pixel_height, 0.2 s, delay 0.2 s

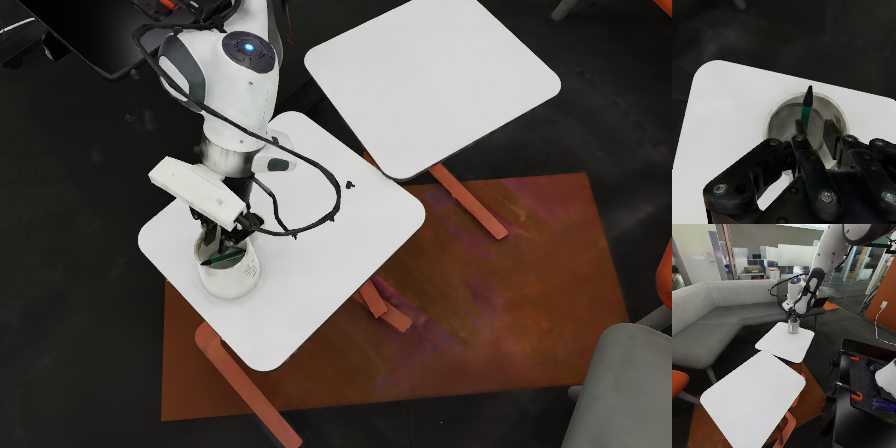R -189 959 458, -23 91 -33, -83 -1 55, 23. Camera 1076, 0 89 45, 100 0 0

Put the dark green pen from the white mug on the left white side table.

R217255096500500500499
